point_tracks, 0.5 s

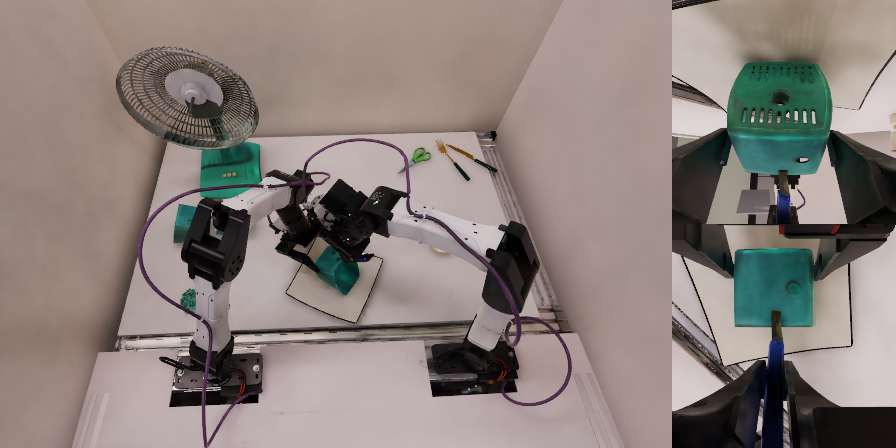R 26 74 911, -33 32 89, 55 -70 46, 13. L -33 84 996, 35 70 62, 57 -69 45, 77. Camera 964, 0 -55 -84
0: (366.5, 240.5, 0.805)
1: (343.0, 259.6, 0.904)
2: (350.3, 249.6, 0.919)
10: (305.3, 224.2, 0.921)
11: (334.0, 242.8, 1.018)
12: (312.6, 269.6, 0.974)

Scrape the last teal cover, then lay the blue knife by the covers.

0: (372.2, 234.9, 0.813)
1: (351.3, 252.1, 0.917)
2: (356.1, 246.4, 0.926)
10: (305.2, 224.2, 0.921)
11: (331.6, 245.8, 1.013)
12: (315.2, 266.3, 0.979)
